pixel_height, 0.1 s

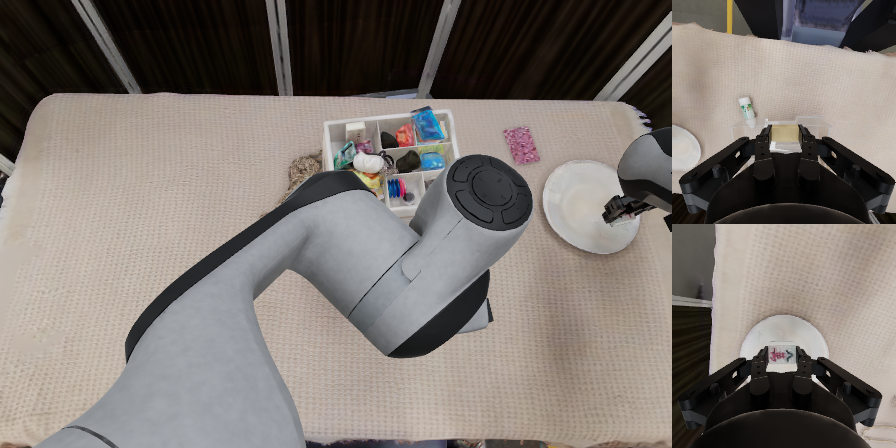R 558 779 320, 0 100 0, -97 0 -23, 40. L 125 637 144, 0 100 0, -99 0 -12, 39. Camera 860, 2 94 35, 100 -2 0

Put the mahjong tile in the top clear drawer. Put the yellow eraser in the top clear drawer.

R612214095500500500460 L402268220500500500461
